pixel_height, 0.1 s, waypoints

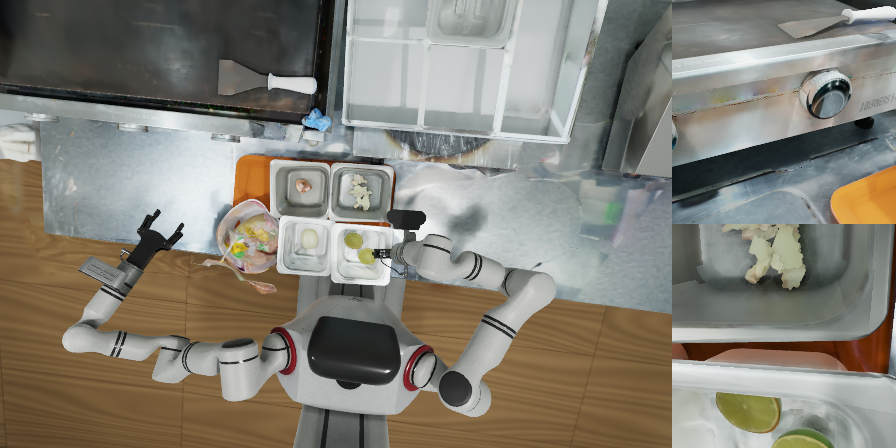R 68 1070 -292, -27 93 -26, 96 26 -6, 5. L -496 956 -183, 40 58 71, 87 0 -49, 63. Camera 1169, -6 98 -19, 100 6 0

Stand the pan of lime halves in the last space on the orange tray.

R381252093500499501495 L168221213
